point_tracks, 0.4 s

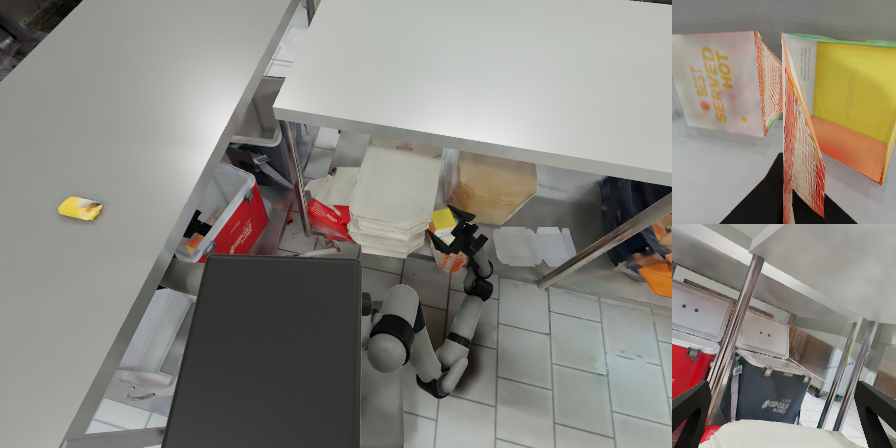R 299 -12 987, -76 -63 -14, 64 -77 3, 90. L -503 17 1267, 13 31 94, -42 88 -23, 1. Camera 1449, -2 -47 -88
0: (470.1, 246.0, 1.004)
1: (428.5, 234.6, 0.985)
2: (452.6, 205.1, 0.988)
10: (180.7, 217.9, 1.155)
11: (197.3, 231.3, 1.265)
12: (200.3, 226.2, 1.270)

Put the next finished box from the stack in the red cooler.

0: (470.0, 246.0, 1.004)
1: (428.3, 234.6, 0.985)
2: (452.6, 205.0, 0.988)
10: (180.7, 217.5, 1.154)
11: (197.0, 230.6, 1.265)
12: (199.9, 225.8, 1.269)
